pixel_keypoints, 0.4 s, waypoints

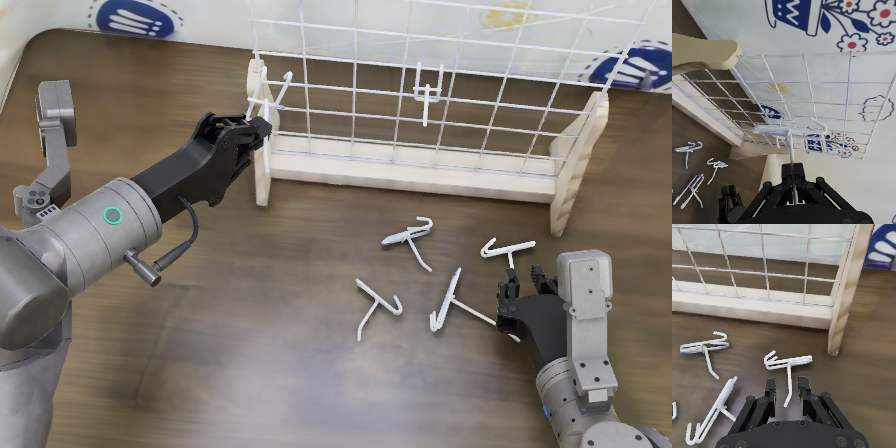R 203 57 902, -11 -61 79, 99 -11 5, 21. L -66 -81 724, 63 -50 60, 23 -62 -75, 3. Camera 905, 0 -43 -90

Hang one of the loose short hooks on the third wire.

R726705503670587504711580504 L358389491473267461474292458
